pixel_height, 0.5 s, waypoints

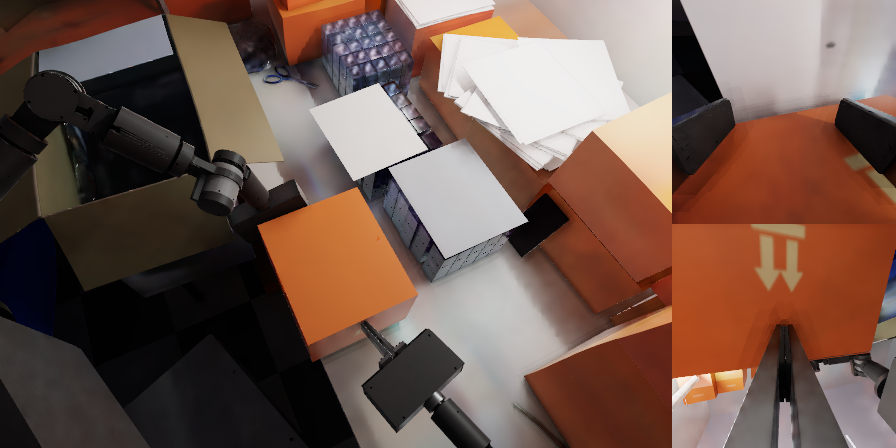R 59 796 196, -62 18 76, -77 0 -63, 0. L -107 906 443, 27 96 0, 90 -25 35, 85. Camera 958, 0 89 46, 100 0 0

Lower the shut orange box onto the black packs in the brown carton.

R366326187501501500500 L288232077501504499501
